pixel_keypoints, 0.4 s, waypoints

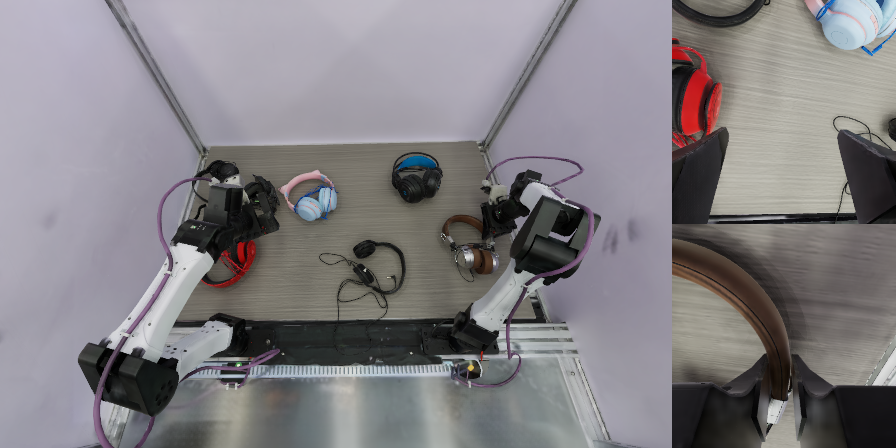R 494 35 928, -6 31 95, 99 -8 9, 17. L -207 10 780, 10 -19 98, 94 -31 -16, 88. Camera 855, -2 -51 -86

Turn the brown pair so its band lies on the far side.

R678497487652512492658512488
